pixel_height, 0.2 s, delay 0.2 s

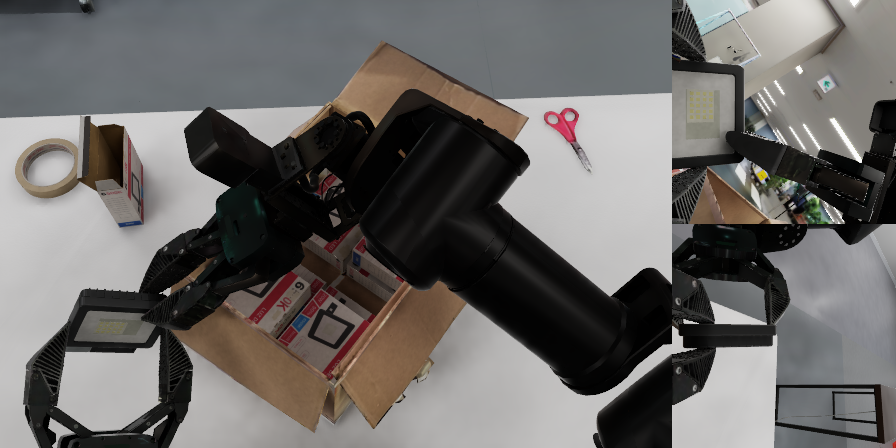R -181 591 233, -79 52 -31, -27 15 95, 22. L -215 599 231, 1 -28 96, 83 54 15, 90. Camera 838, 0 88 48, 100 0 0

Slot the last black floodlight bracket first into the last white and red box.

R152306247500500500483 L118310239500500500505
